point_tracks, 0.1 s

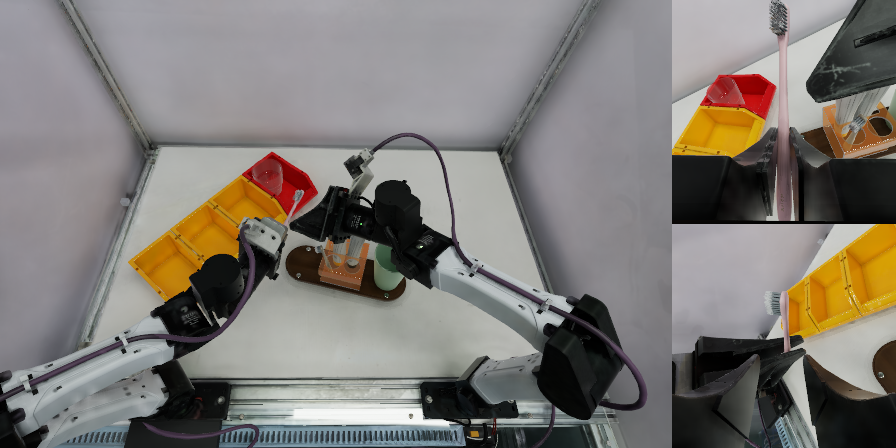R -64 -2 698, -89 -28 35, 37 -1 93, 45. L -111 23 729, 43 -70 57, 87 49 -5, 10. Camera 862, 3 -55 -83
0: (359.8, 241.5, 0.656)
1: (294.5, 223.1, 0.668)
2: (309.9, 222.9, 0.728)
10: (246.1, 282.5, 0.660)
11: (286.8, 239.0, 0.728)
12: (274.2, 231.7, 0.730)

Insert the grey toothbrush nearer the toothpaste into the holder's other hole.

0: (359.7, 241.2, 0.656)
1: (294.4, 222.4, 0.669)
2: (310.2, 222.2, 0.730)
10: (246.1, 282.5, 0.660)
11: (284.8, 237.8, 0.729)
12: (276.2, 232.9, 0.730)
